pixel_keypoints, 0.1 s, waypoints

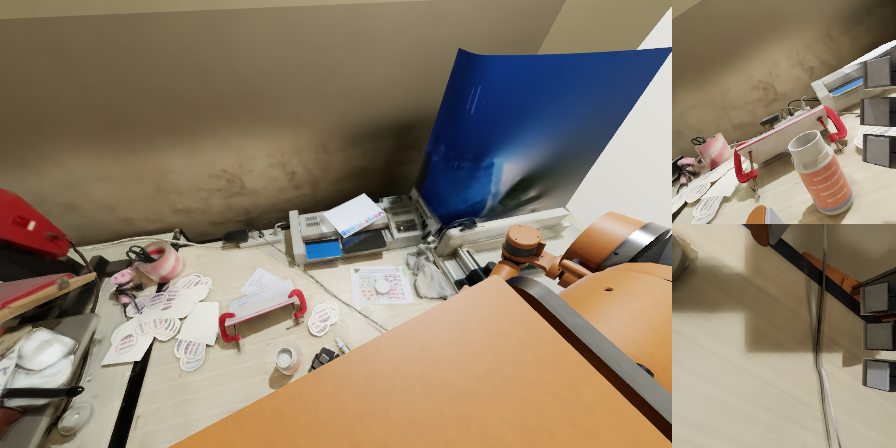R 355 357 612, 34 59 74, 94 -12 -33, 88, tips -131 -41 141, -192 -139 127, -171 -171 121, -144 -196 111. L -110 412 527, -84 -40 36, 51 -80 32, 93, tips -132 48 138, -186 153 123, -160 182 121, -132 205 110. Base. Head -25 48. Camera 783, 0 -65 -76

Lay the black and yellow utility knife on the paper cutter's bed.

R631678466602693463645697480t500500500i500500500m500500500r500500501 L496823501465731499439802505t500501500i500500500m500500500r500500500 B500500500 E499500
